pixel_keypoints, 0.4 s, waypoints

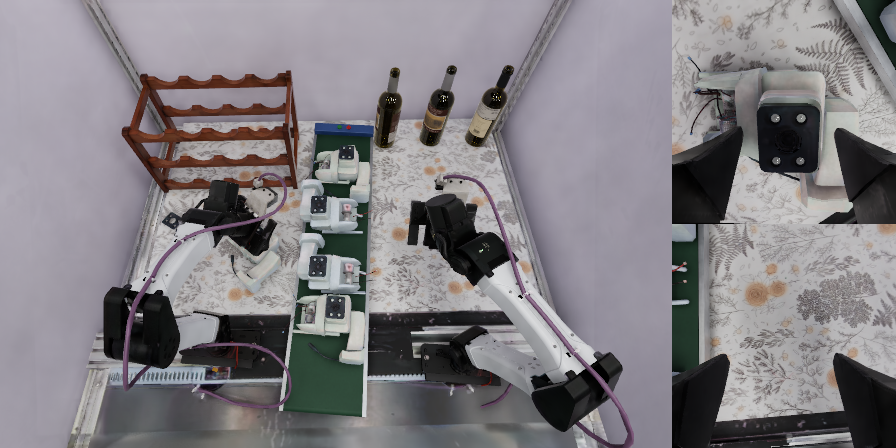R 231 13 872, 5 -35 94, 100 5 -4, 87. L -215 33 990, 37 3 93, 76 57 -32, 78. Camera 987, 0 -48 -88

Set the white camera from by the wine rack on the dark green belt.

R608539500573506500620510500 L392518500426525508415511491
